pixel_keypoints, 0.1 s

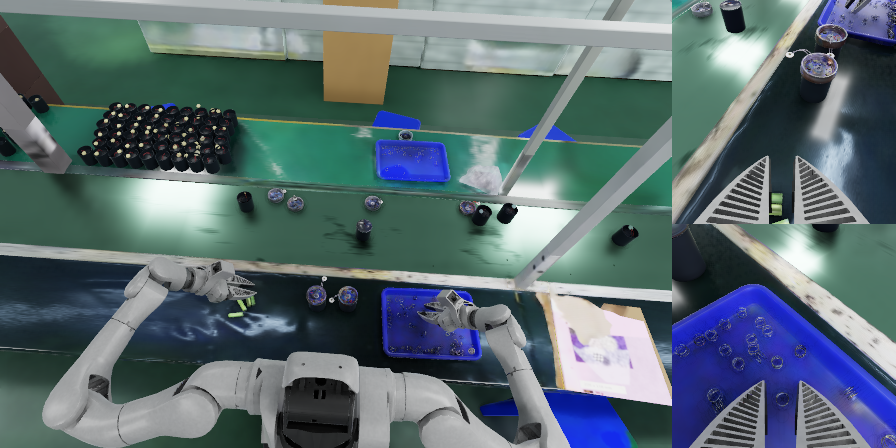R 316 309 1334, -43 11 90, 70 -59 41, 30. L -285 219 1249, 56 26 78, 34 79 -51, 22. Camera 1301, 2 -55 -83

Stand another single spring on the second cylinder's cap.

R611634503586633507590626499 L387591500
